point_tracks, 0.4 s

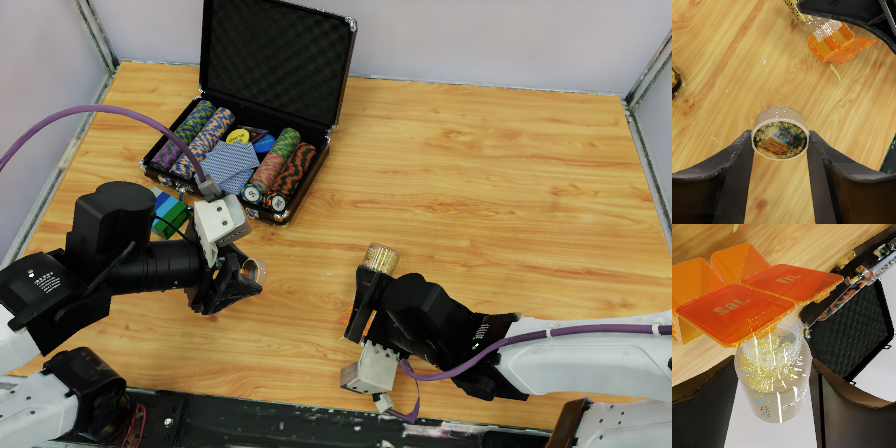R 58 89 727, -49 -13 86, -77 -40 -49, 50. L -116 66 643, 80 -3 60, 40 76 -50, 39. Camera 719, 0 -55 -84
0: (426.0, 304.3, 0.624)
1: (390.9, 290.6, 0.745)
2: (356.9, 274.7, 0.710)
10: (157.0, 283.0, 0.572)
11: (256.1, 292.1, 0.629)
12: (242.3, 256.2, 0.658)

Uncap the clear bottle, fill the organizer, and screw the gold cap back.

0: (410.3, 296.3, 0.612)
1: (383.8, 280.5, 0.731)
2: (368.7, 273.7, 0.723)
10: (157.0, 283.0, 0.572)
11: (251.5, 280.0, 0.638)
12: (246.8, 267.8, 0.648)
